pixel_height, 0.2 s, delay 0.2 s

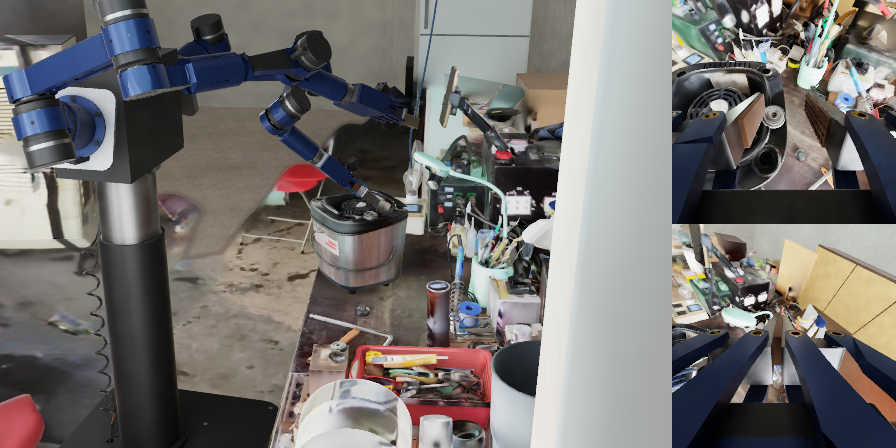R 161 454 1735, 77 44 47, 60 -25 -76, 0. L 82 694 1919, 69 66 29, 41 -3 -91, 42. Camera 969, 0 37 93, 100 0 0

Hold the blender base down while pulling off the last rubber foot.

R412121516500500500500 L370198273501498500501
